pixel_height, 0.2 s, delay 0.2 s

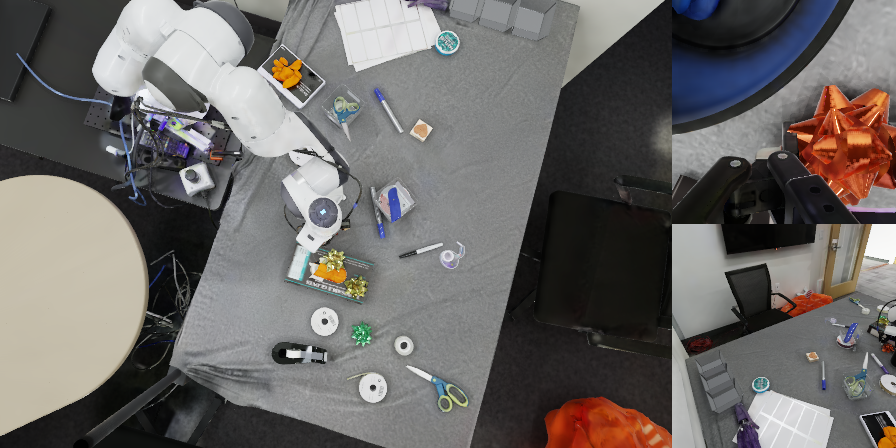R -33 1301 145, 0 100 0, 100 0 9, 52. Camera 1312, 0 99 12, 100 0 0

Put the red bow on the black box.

R326228030500500500459
